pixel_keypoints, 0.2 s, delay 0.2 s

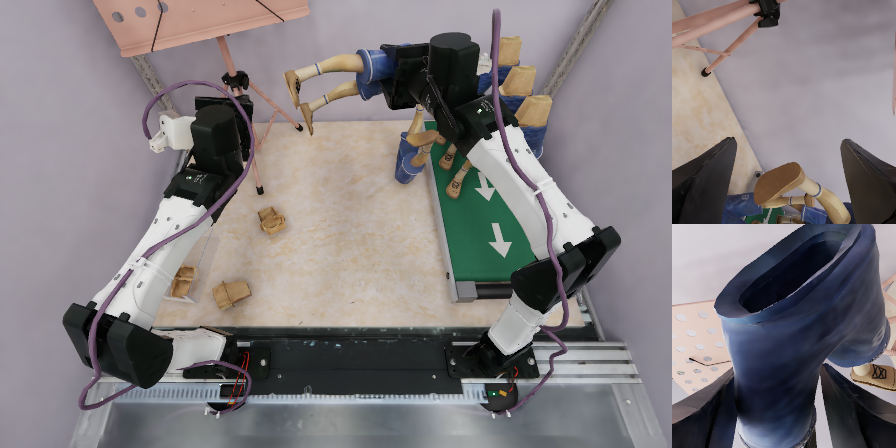R 100 -308 661, -24 -70 67, 0 69 72, 59. L -198 -222 711, -26 -70 66, 22 -71 -67, 76. Camera 860, -4 -50 -87

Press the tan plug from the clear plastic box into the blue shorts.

R580350546539292536542314498 L384461596401420664375460584
